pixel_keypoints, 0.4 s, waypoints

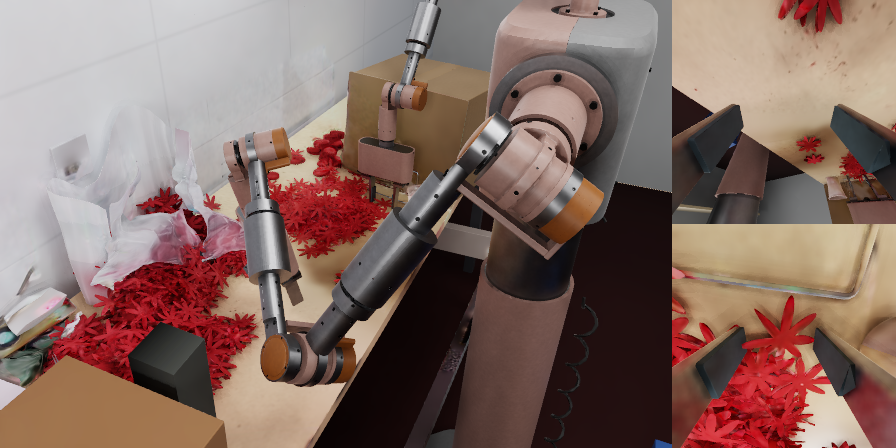R 124 -62 1538, 0 85 53, 85 28 -44, 57. L -93 114 1095, 23 76 61, -49 -46 74, 78. Camera 775, 0 -85 -53

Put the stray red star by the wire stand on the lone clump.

R549400498535457497559468499 L431520500440570502463614498
